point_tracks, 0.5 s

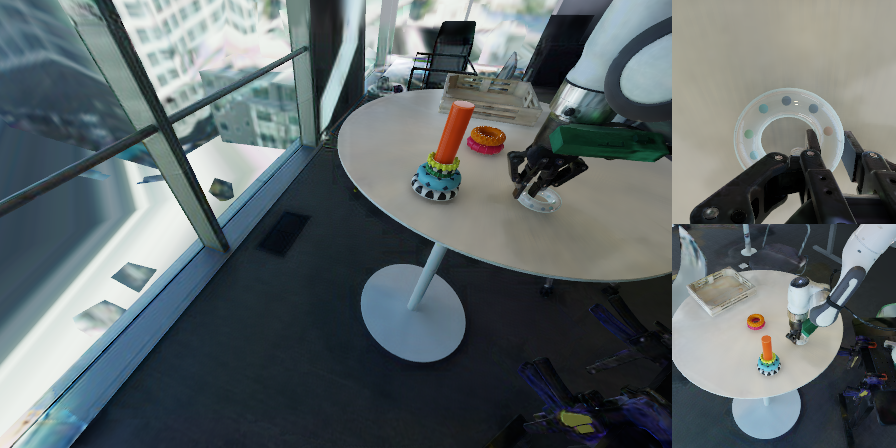R 405 -66 550, 0 69 72, -98 -16 16, 23. Camera 378, 1 -69 -72
0: (559.6, 141.4, 0.463)
1: (535.6, 194.5, 0.547)
2: (513.9, 191.8, 0.553)

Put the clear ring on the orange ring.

0: (547.3, 82.3, 0.483)
1: (519.7, 141.5, 0.569)
2: (510.2, 141.0, 0.570)
